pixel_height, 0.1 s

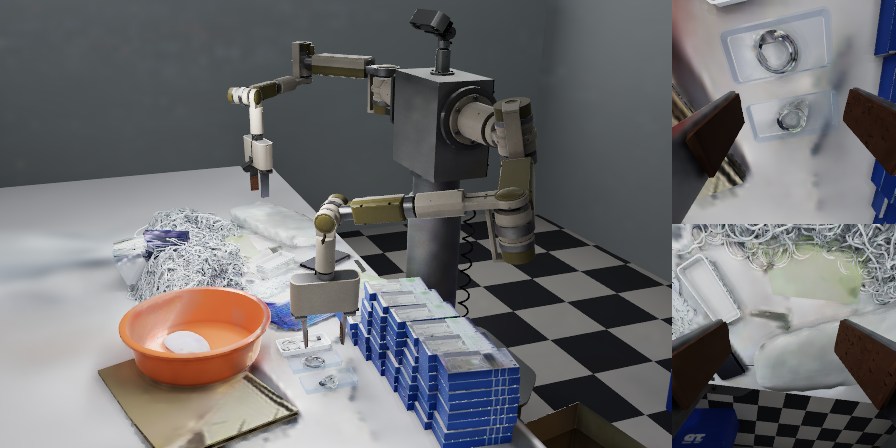R -246 669 2152, 1 100 -1, -47 1 88, 78. L -27 786 1394, -2 99 13, 98 0 19, 76. Camera 883, 0 34 94, 100 0 0

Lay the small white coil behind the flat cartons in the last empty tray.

R260190214500500500501 L319317141500500501508
